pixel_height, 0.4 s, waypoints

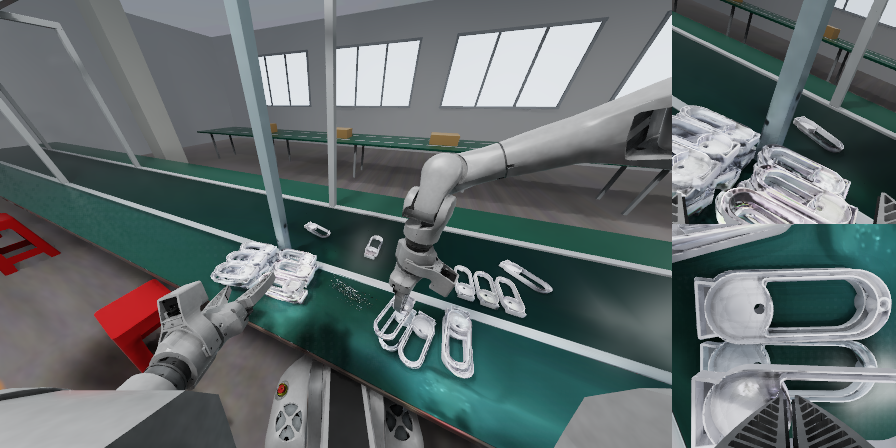R 187 514 332, 0 100 0, -65 0 -76, 4. L -229 404 332, 2 35 94, 95 -30 10, 119. Base. Camera 611, 0 55 84, 100 0 0

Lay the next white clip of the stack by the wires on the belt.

R400303114501500500496 L250283207500500500499 B500500500
